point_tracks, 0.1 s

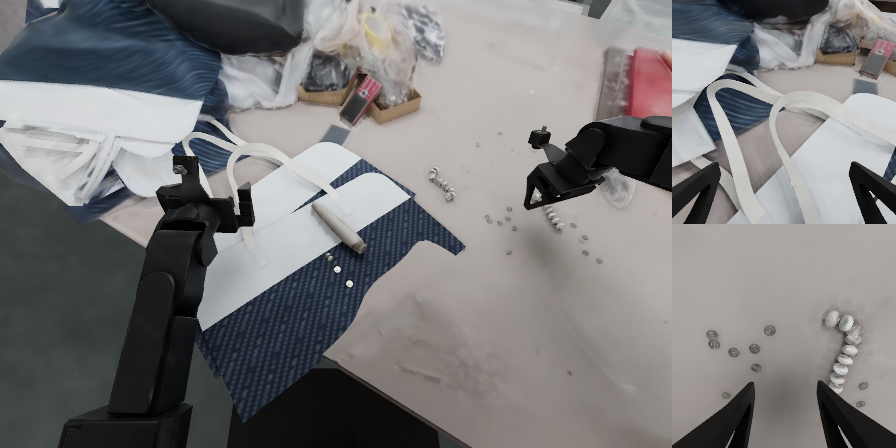R 415 -46 609, -4 52 85, 95 -23 19, 49. L -212 -67 545, 1 -62 79, 100 3 1, 99. Base. Camera 553, 3 -51 -86
0: (584.2, 160.4, 0.506)
1: (525.7, 205.3, 0.602)
2: (553.6, 198.0, 0.615)
10: (194.8, 228.8, 0.450)
11: (252.7, 188.3, 0.545)
12: (187.1, 186.4, 0.544)
base: (0.000, 0.000, 0.000)

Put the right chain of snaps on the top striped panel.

0: (605.1, 158.3, 0.517)
1: (544.0, 201.4, 0.616)
2: (573.4, 196.0, 0.625)
10: (194.7, 228.7, 0.450)
11: (252.7, 188.3, 0.545)
12: (187.1, 186.5, 0.544)
